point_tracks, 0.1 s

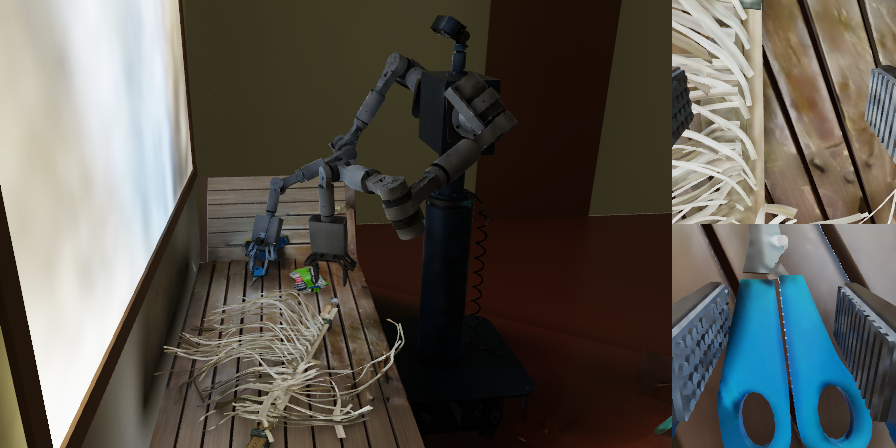R -274 166 2092, -18 97 -18, -94 -12 32, 44. L -14 158 1640, 4 87 49, 97 9 -23, 71. Camera 909, 0 -94 -34
0: (265.4, 238.1, 2.113)
1: (266.7, 272.3, 2.081)
2: (250.5, 269.8, 2.102)
10: (329.0, 244.2, 1.580)
11: (346.9, 282.8, 1.629)
12: (315.2, 279.3, 1.650)

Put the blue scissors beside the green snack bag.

0: (276.4, 227.4, 2.110)
1: (272.9, 261.1, 2.083)
2: (262.3, 258.7, 2.102)
10: (329.0, 244.1, 1.580)
11: (346.8, 282.8, 1.629)
12: (315.3, 279.3, 1.650)
